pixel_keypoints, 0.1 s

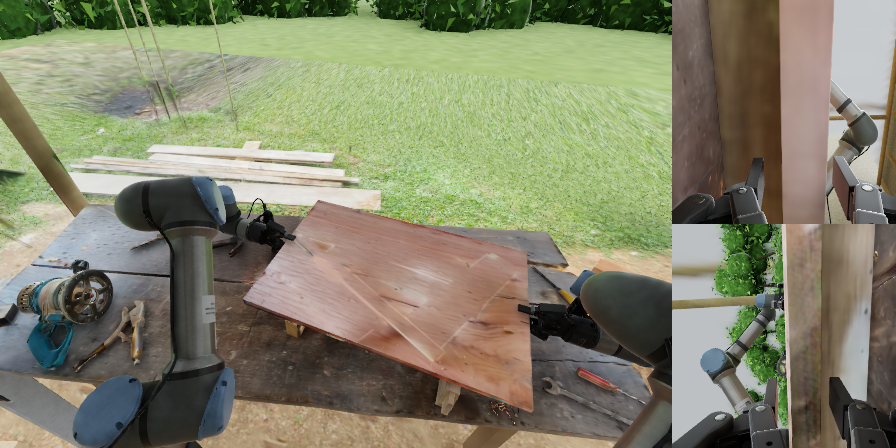R 508 247 860, -92 -25 31, 1 76 65, 37. L -148 68 1082, 92 25 -31, -1 -76 -65, 49. Camera 844, 0 -76 -65

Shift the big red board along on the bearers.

R730654499683629513680635485 L429516497458524510459534486
